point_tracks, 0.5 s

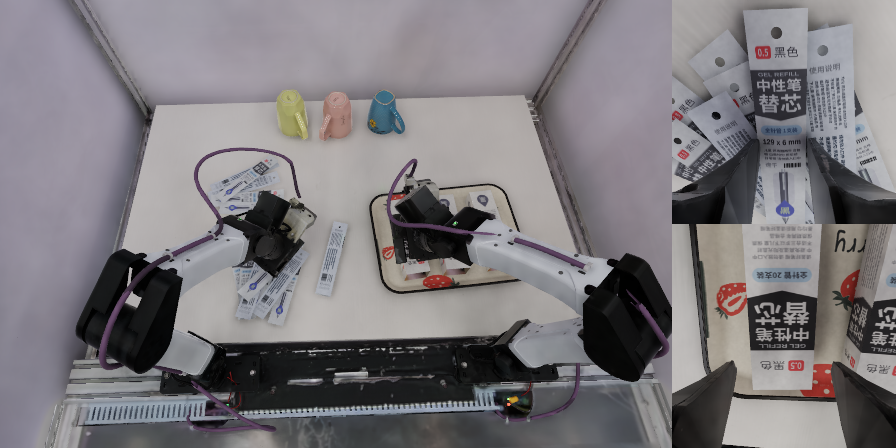R 178 56 892, -6 -2 100, 99 -15 5, 73. L -142 90 945, 18 17 97, 76 60 -25, 34. Camera 907, -1 -46 -89
0: (433.0, 254.7, 0.772)
1: (396.2, 252.8, 0.889)
2: (437.6, 246.2, 0.894)
10: (255.7, 257.7, 0.829)
11: (283.3, 269.9, 0.938)
12: (266.6, 255.3, 0.952)

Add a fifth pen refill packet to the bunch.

0: (433.0, 254.7, 0.772)
1: (396.3, 252.8, 0.889)
2: (437.6, 246.2, 0.894)
10: (253.0, 250.4, 0.795)
11: (281.3, 263.1, 0.905)
12: (265.7, 249.8, 0.918)
